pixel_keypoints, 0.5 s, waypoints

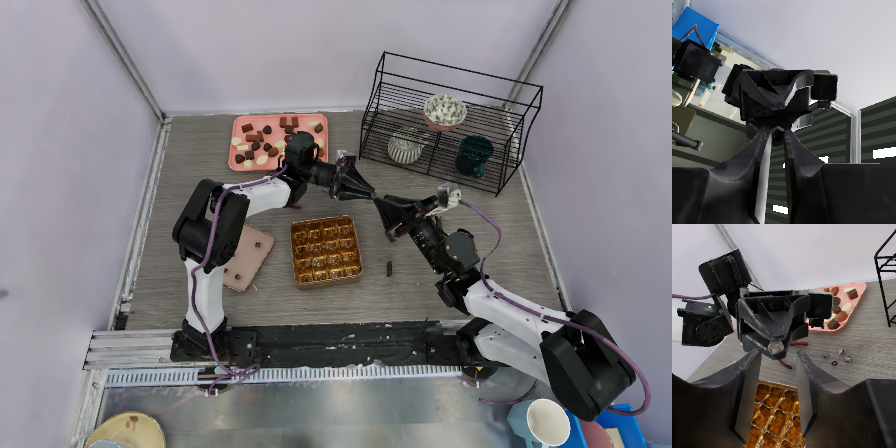R 109 -53 811, -52 -83 22, 69 -26 67, 30. L 75 -75 841, 97 23 -7, 17 -84 -51, 12. Camera 939, -1 -45 -89

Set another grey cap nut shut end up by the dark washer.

R577529503538466499554457505 L482435500533446506531457499
